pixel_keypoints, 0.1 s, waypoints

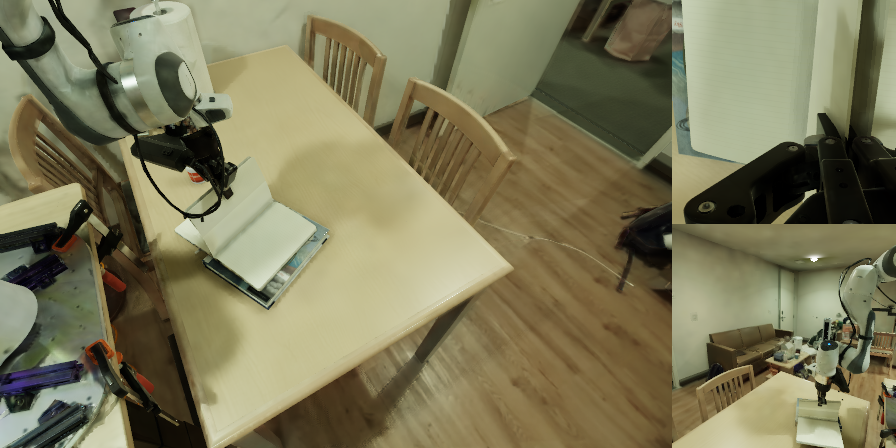R -244 -71 760, 17 68 71, -84 -27 46, 5. Camera 722, 1 -61 -79

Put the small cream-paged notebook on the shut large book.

R366388508394456508388454504
